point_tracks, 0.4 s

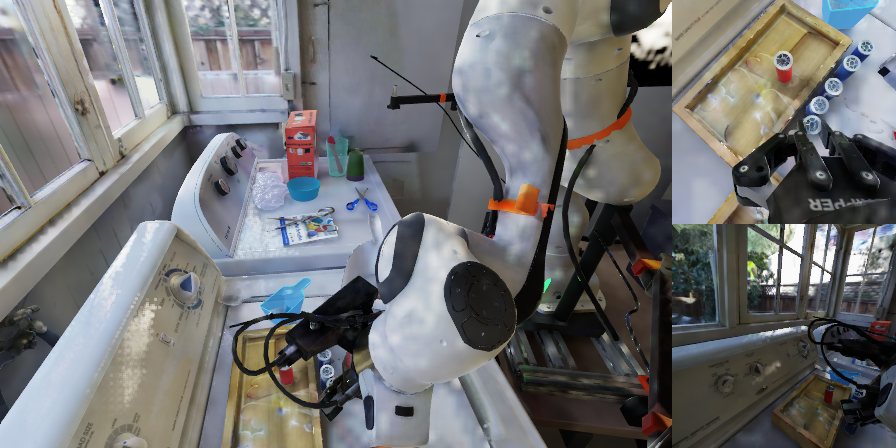R 2 260 523, -34 57 75, 68 -40 62, 24. Camera 558, 0 -84 -54
0: (368.6, 370.1, 0.433)
1: (327.3, 398.4, 0.509)
2: (346.1, 378.7, 0.536)

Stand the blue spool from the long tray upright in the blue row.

0: (367.2, 372.6, 0.435)
1: (323.3, 403.5, 0.507)
2: (347.7, 378.0, 0.542)
